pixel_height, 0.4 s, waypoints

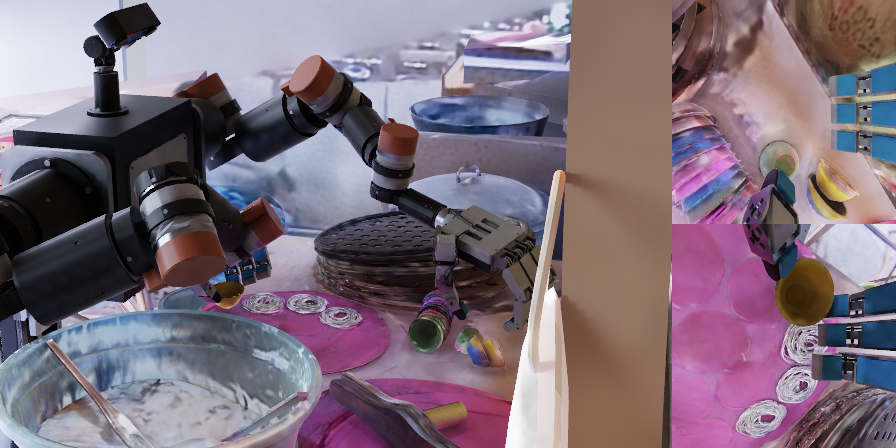R -203 759 1897, 22 97 -4, -53 8 -84, 34, tips -99 -60 140, -103 -117 138, -73 -126 131, -40 -131 120. L 255 752 1775, 4 98 20, 98 0 -22, 61, tips -101 59 140, -110 133 142, -83 149 140, -54 161 135. Camera 825, 0 32 95, 100 0 0

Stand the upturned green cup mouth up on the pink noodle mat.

R225301043500500501498t500500500i500500500m500500500r500501499 L480327047500500499502i500499500m500499500r500499500
